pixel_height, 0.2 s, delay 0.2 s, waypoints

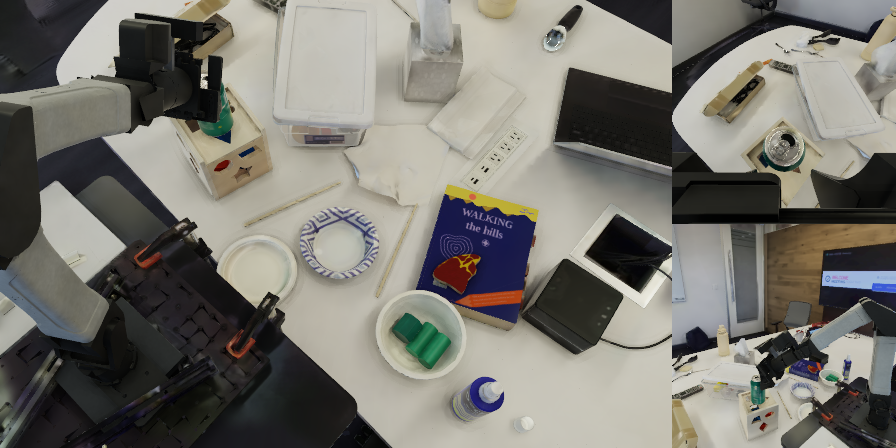R -235 695 575, 15 65 74, 98 0 -20, 74. Camera 932, 0 89 45, 100 0 0

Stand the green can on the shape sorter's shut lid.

R183103285504500499500
